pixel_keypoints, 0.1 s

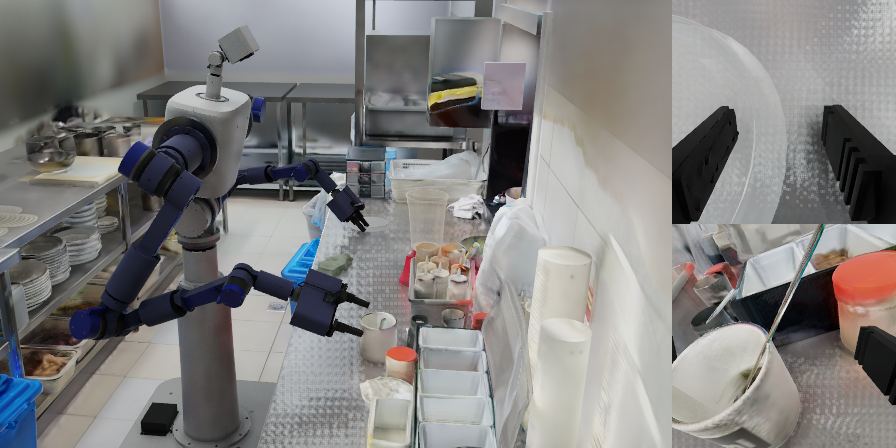R 55 212 1517, 94 35 4, -20 61 -77, 82. L 99 8 2378, 65 76 6, -32 34 -88, 37. Camera 843, 0 -94 -34

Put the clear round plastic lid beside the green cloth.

R475612500528616500520664500 L506465500526504507528501493
